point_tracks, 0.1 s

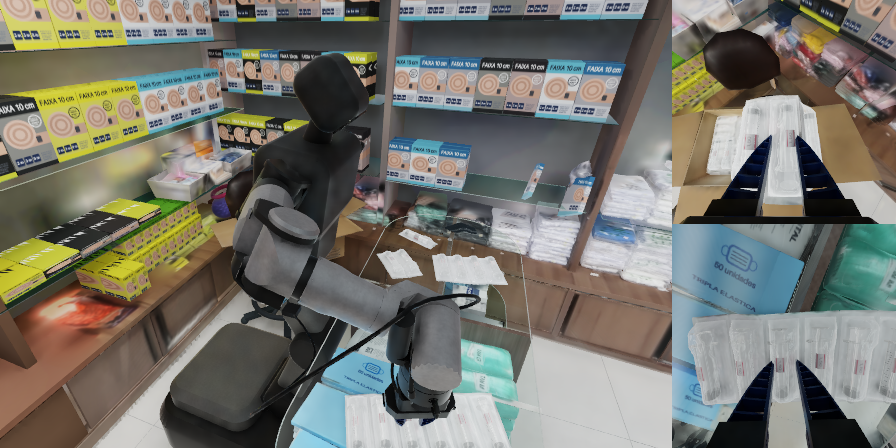R 147 387 697, 1 76 65, 100 -1 0, 29. L -118 -263 1791, -29 33 90, 91 -21 37, 31. Camera 693, 0 -88 -48
0: (421.1, 396.0, 0.619)
1: (399.3, 423.7, 0.697)
2: (424.7, 423.5, 0.697)
10: (318.2, 159.5, 1.683)
11: (317.0, 170.5, 1.800)
12: (307.5, 172.1, 1.781)

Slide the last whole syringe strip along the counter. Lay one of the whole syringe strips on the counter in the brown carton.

0: (421.3, 396.0, 0.619)
1: (407.0, 423.6, 0.697)
2: (417.3, 423.6, 0.697)
10: (317.1, 160.4, 1.682)
11: (312.6, 171.8, 1.793)
12: (308.9, 172.4, 1.785)
